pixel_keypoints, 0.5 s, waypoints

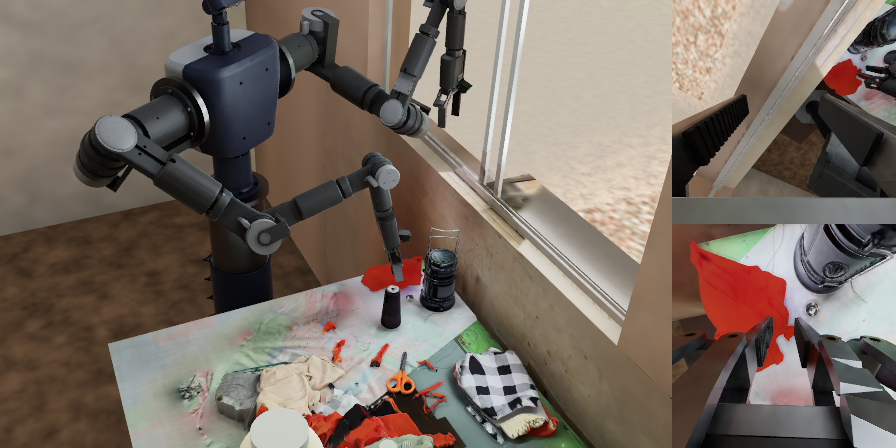R 161 128 2005, 21 82 54, 17 51 -84, 25. L 306 -280 2067, 1 83 56, -54 47 -69, 74. Camera 1297, 0 -83 -56

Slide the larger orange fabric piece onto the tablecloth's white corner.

R534492481541537487546559476 L615286500604358500619338500
